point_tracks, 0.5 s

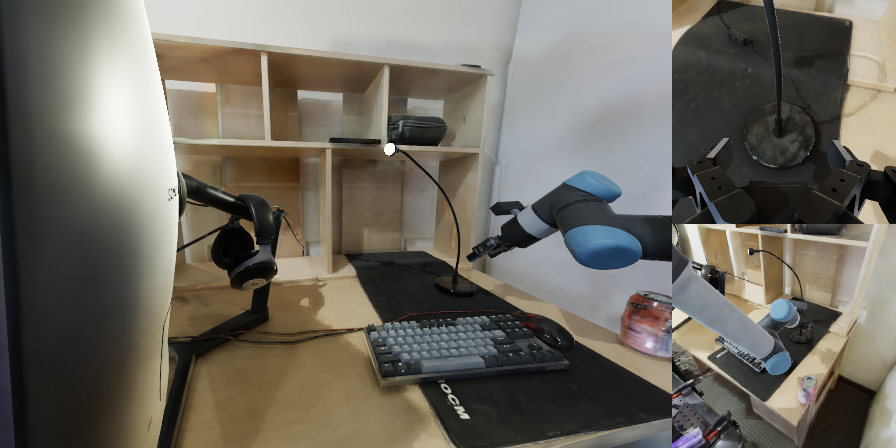R 426 96 644, -27 59 76, 92 -7 38, 85. Camera 339, 0 -99 -16
0: (517.5, 233.8, 0.553)
1: (468.4, 258.8, 0.624)
2: (492.4, 254.4, 0.664)

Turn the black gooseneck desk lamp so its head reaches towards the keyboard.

0: (487.3, 241.9, 0.620)
1: (446.1, 263.6, 0.692)
2: (469.2, 259.4, 0.731)
